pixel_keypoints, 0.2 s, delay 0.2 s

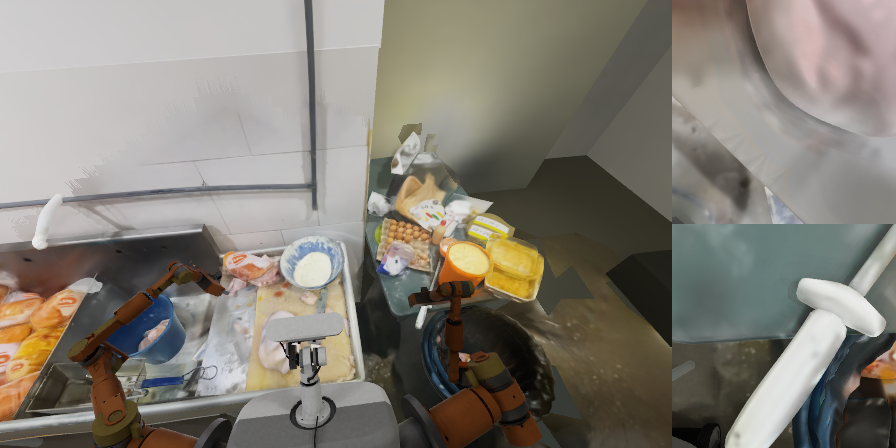R 377 345 1175, 0 44 90, 99 -10 5, 84. L -531 293 1240, 25 47 85, 78 42 -46, 83. Camera 1151, -3 -66 -75

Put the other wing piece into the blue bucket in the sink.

R594611500 L377580506402601502388582509
